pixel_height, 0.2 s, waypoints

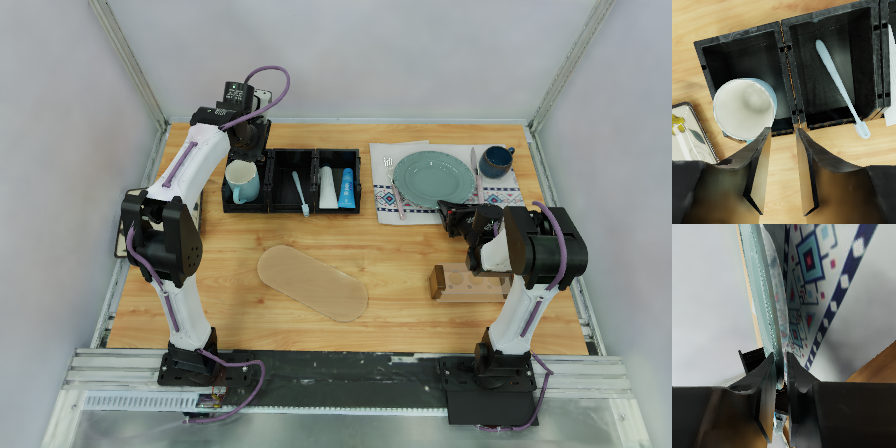R 277 905 586, -10 41 91, 4 91 -41, 7. L -200 766 638, 9 82 56, 98 4 -22, 25. Camera 947, -1 86 51, 100 1 0

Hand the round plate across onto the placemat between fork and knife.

R444210024489502499493 L253160163487487498499
